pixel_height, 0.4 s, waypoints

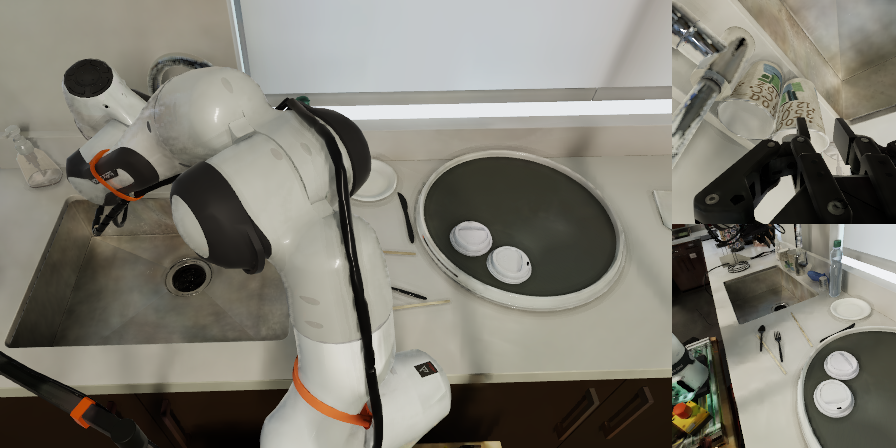R -449 728 797, -25 87 42, -63 18 -75, 28. Camera 913, 0 76 65, 100 0 0

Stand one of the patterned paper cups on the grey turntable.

R097158174502500500501
